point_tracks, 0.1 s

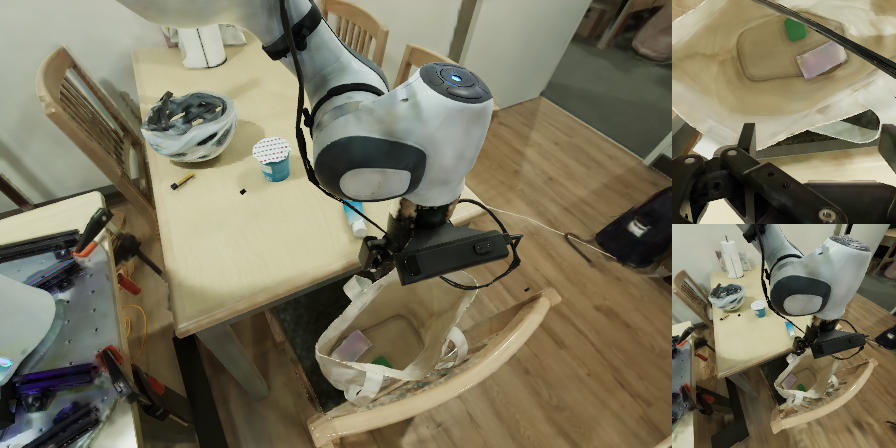R 113 77 571, 1 61 79, -96 23 -17, 88. Camera 605, 1 -63 -78
0: (412.5, 226.6, 0.475)
1: (428.3, 260.1, 0.580)
2: (371.5, 275.7, 0.562)

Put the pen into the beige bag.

0: (405.0, 190.3, 0.525)
1: (411.7, 221.8, 0.641)
2: (363.2, 238.2, 0.609)
